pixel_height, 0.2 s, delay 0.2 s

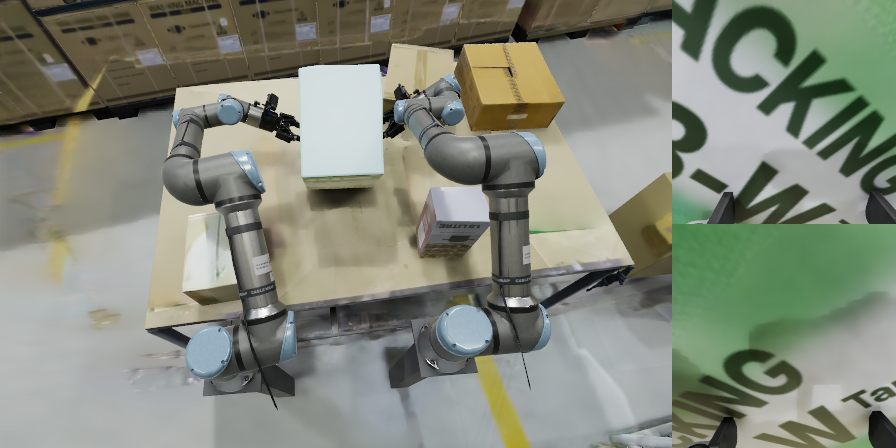R 131 998 951, -81 57 -16, -1 26 97, 88. L -146 992 946, 91 42 -8, 3 -25 -97, 88. Camera 1236, -2 87 48, 100 3 0

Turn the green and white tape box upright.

R375139213472499501500 L307141216472500499500
